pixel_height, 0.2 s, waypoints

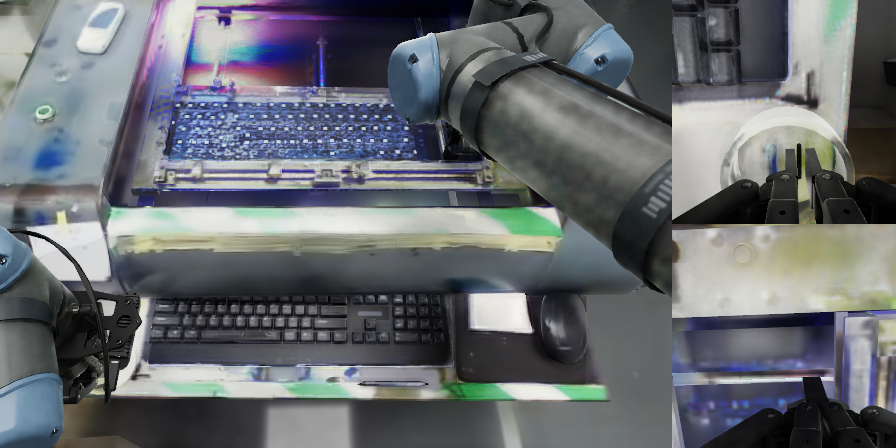R 205 565 495, 0 100 0, 3 0 -100, 0. L -291 684 192, 0 100 0, 4 0 -100, 8. Camera 700, 4 84 54, 100 -5 0

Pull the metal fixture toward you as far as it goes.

R453163137 L101368016500500500499
